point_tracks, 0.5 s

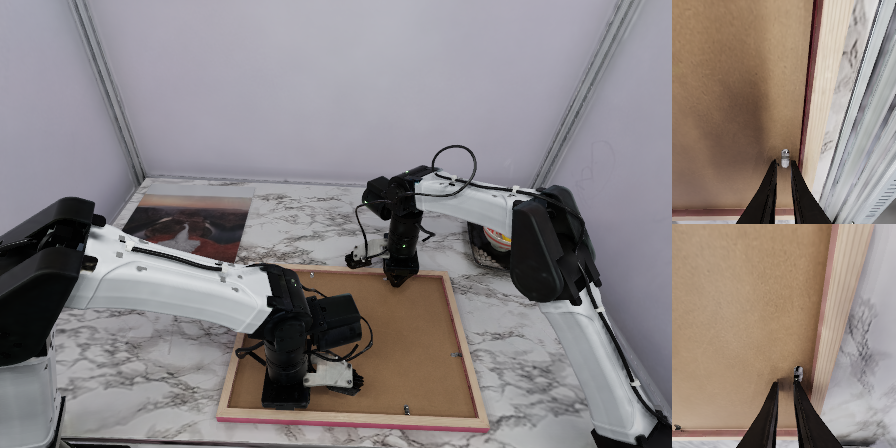R 130 120 810, -1 77 64, 6 -64 77, 16. L -74 280 606, -4 76 65, -1 65 -76, 15. Camera 640, 4 -76 -65
0: (402.8, 238.4, 0.733)
1: (396.4, 285.9, 0.796)
2: (395.3, 273.3, 0.823)
10: (287.1, 357.6, 0.528)
11: (289.5, 407.9, 0.593)
12: (291.6, 386.0, 0.620)

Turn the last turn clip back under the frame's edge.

0: (402.8, 231.2, 0.726)
1: (394.1, 278.2, 0.793)
2: (392.7, 265.9, 0.819)
10: (290.4, 355.0, 0.519)
11: (294.9, 405.0, 0.585)
12: (297.2, 383.2, 0.611)
